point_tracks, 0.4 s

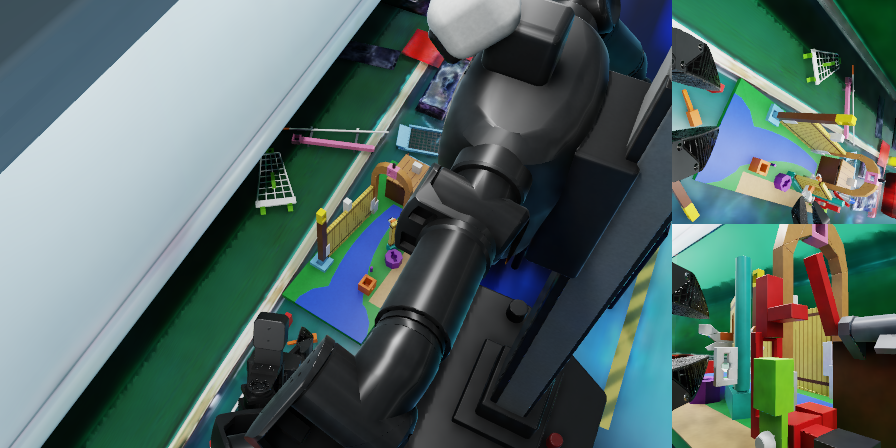R 170 30 1415, -99 10 -11, -3 57 82, 31. L -79 189 1171, 13 -35 93, 99 13 -9, 31. Camera 1265, 0 -56 -83
0: (469.3, 231.9, 1.428)
1: (416.7, 231.2, 1.394)
2: (413.6, 244.3, 1.436)
10: (276.7, 367.4, 1.060)
11: (305.5, 332.5, 1.169)
12: (277.4, 328.3, 1.174)

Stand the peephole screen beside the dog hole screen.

0: (476.6, 230.9, 1.431)
1: (424.3, 230.3, 1.397)
2: (421.1, 243.5, 1.440)
10: (276.9, 367.4, 1.060)
11: (305.6, 332.4, 1.169)
12: (277.7, 328.2, 1.174)
